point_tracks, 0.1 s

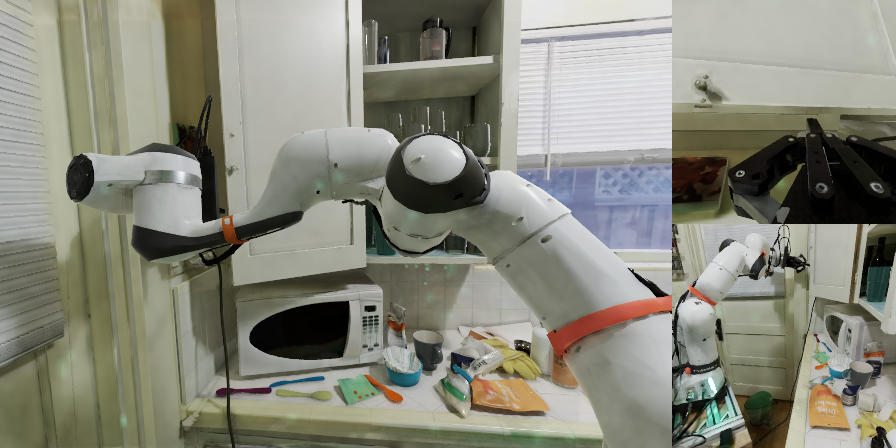R -294 -32 776, 21 10 97, 9 99 -12, 0. Camera 563, -2 -100 -9
0: (185.9, 203.5, 0.659)
1: (218.4, 207.3, 0.777)
2: (218.8, 215.2, 0.774)

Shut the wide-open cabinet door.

0: (197.9, 207.0, 0.682)
1: (227.7, 210.9, 0.800)
2: (228.0, 218.7, 0.797)
